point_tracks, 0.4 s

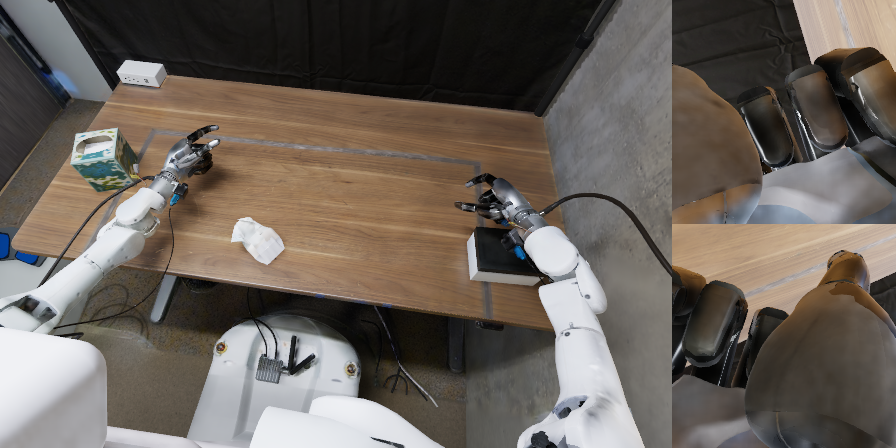R 314 -66 892, -65 2 76, -55 68 -48, 57, tips -26 -134 242, -25 -204 243, -3 -143 149, 20 -139 146, 38 -146 136. L -316 -226 979, 91 -41 4, -26 -52 81, 95, tips -32 111 242, -35 223 241, -4 148 150, 15 150 144, 34 154 132. Camera 876, 0 -50 -87
0: (514.6, 193.0, 0.800)
1: (470.4, 187.0, 0.910)
2: (458.2, 207.4, 0.873)
3: (-0.026, -0.134, 0.242)
4: (-0.025, -0.204, 0.243)
5: (-0.003, -0.143, 0.149)
6: (0.020, -0.139, 0.146)
7: (0.038, -0.146, 0.136)
10: (176.7, 157.7, 0.975)
11: (218.1, 132.9, 1.026)
12: (218.2, 146.9, 0.932)
13: (-0.032, 0.111, 0.242)
14: (-0.035, 0.223, 0.241)
15: (-0.004, 0.148, 0.150)
16: (0.015, 0.150, 0.144)
17: (0.034, 0.154, 0.132)

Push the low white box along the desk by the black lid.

0: (537.8, 197.8, 0.777)
1: (493.4, 197.6, 0.895)
2: (483.1, 221.0, 0.858)
